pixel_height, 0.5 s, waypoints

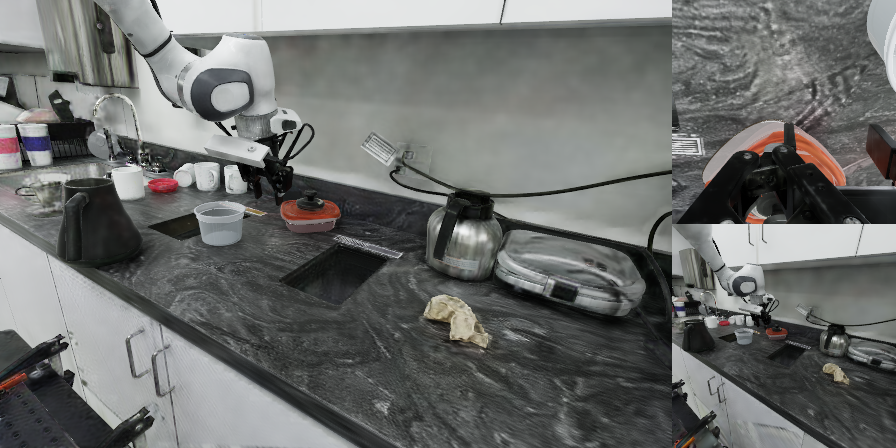R -146 238 772, 6 95 31, -90 -8 42, 56. Camera 348, 2 36 93, 100 -7 0

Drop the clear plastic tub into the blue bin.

R239206099481509514499
